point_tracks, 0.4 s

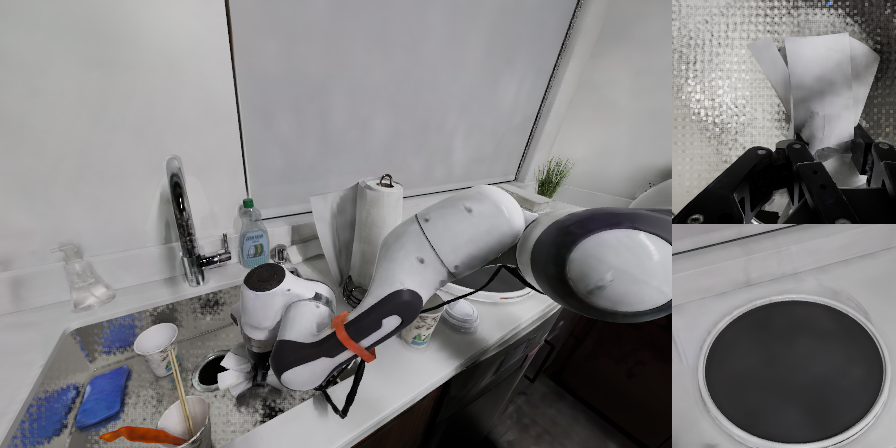R -181 367 603, -17 81 55, 7 57 -82, 34. Camera 473, 5 -91 -42
0: (264.0, 344.9, 0.537)
1: (265.4, 359.4, 0.625)
2: (261.6, 382.5, 0.581)

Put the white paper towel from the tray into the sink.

0: (264.1, 344.5, 0.536)
1: (267.1, 348.9, 0.647)
2: (259.4, 395.0, 0.559)
